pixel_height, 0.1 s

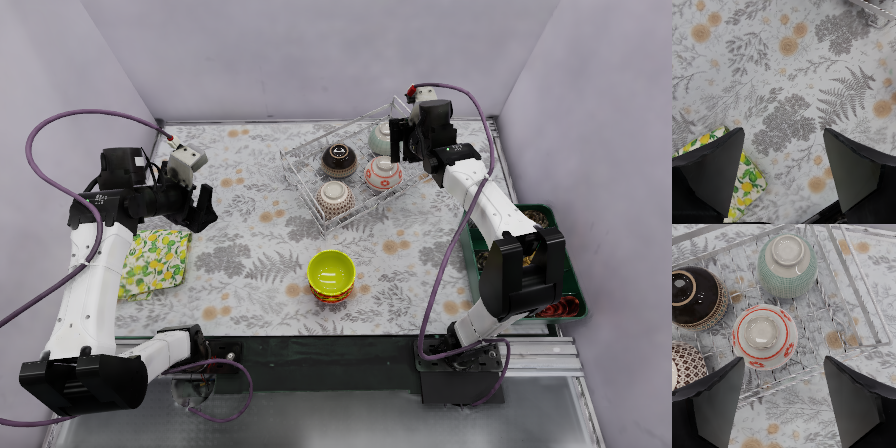R 170 676 592, -16 55 82, 98 0 19, 69. L -300 653 403, 40 70 60, 83 0 -55, 70. Camera 888, -1 88 48, 100 1 0

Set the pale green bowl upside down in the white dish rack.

R407147210499500500501 L202207235500500500501
